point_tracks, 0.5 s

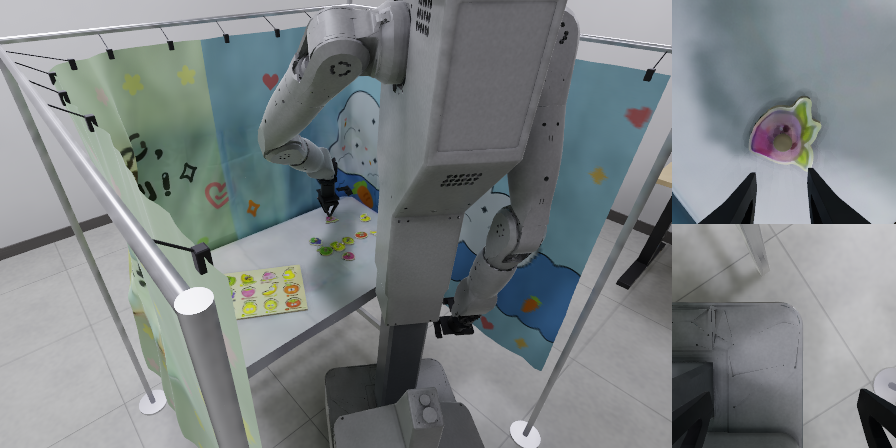R 417 402 1499, -5 54 84, 99 -6 10, 89. L -34 -50 1714, 0 83 56, 37 52 -77, 32. Base. Head 17 69. Camera 968, 0 -83 -56
0: (458.2, 321.2, 1.399)
1: (434.2, 333.6, 1.494)
2: (462.5, 331.0, 1.505)
10: (327.8, 187.5, 1.647)
11: (330.2, 215.4, 1.695)
12: (325.9, 209.3, 1.734)
base: (0.000, 0.000, 0.000)
head: (0.303, 1.203)

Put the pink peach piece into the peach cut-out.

0: (458.2, 321.3, 1.399)
1: (434.2, 333.7, 1.494)
2: (462.5, 331.1, 1.505)
10: (330.9, 191.5, 1.662)
11: (333.3, 219.1, 1.709)
12: (328.9, 212.9, 1.750)
head: (0.303, 1.205)
